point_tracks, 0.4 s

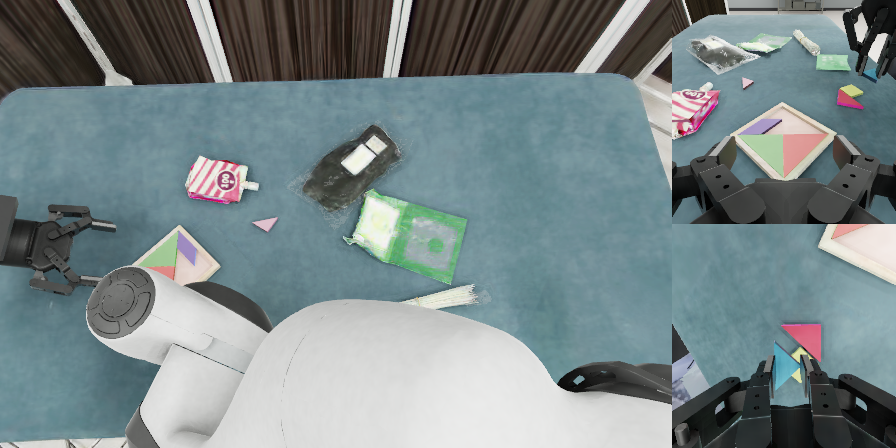R -197 195 738, 1 38 93, 31 -88 36, 22. L -384 50 785, 90 16 42, 1 93 -38, 85. Camera 833, 0 -37 -93
0: (187.8, 336.0, 0.627)
1: (205.4, 361.0, 0.730)
2: (216.0, 335.0, 0.745)
10: (23.3, 243.5, 0.735)
11: (101.5, 284.5, 0.765)
12: (112.7, 225.0, 0.805)

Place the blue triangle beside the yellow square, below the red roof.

0: (192.9, 338.2, 0.648)
1: (211.9, 355.3, 0.755)
2: (216.8, 343.2, 0.762)
10: (23.3, 243.5, 0.735)
11: (101.5, 284.5, 0.765)
12: (112.7, 224.9, 0.805)
